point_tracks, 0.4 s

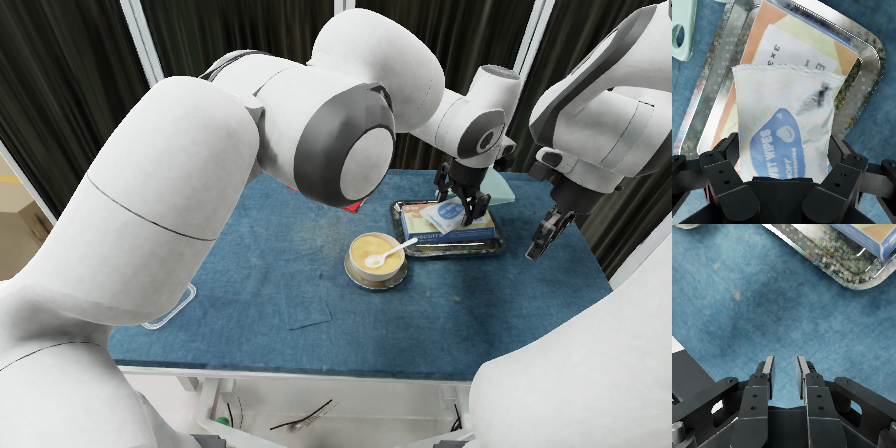R 393 49 754, -24 80 55, 71 -24 66, 20. L 272 -30 895, -3 70 71, 49 63 -60, 75. Camera 686, 2 -71 -71
0: (573.5, 197.4, 0.688)
1: (533.9, 251.9, 0.741)
2: (541.5, 246.0, 0.767)
10: (467.7, 169.6, 0.810)
11: (467.7, 224.3, 0.866)
12: (440.1, 199.0, 0.924)

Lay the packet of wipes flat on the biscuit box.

0: (570.5, 200.1, 0.678)
1: (534.9, 256.0, 0.735)
2: (542.0, 247.9, 0.761)
10: (466.0, 168.5, 0.828)
11: (458.4, 217.3, 0.895)
12: (446.6, 201.9, 0.932)
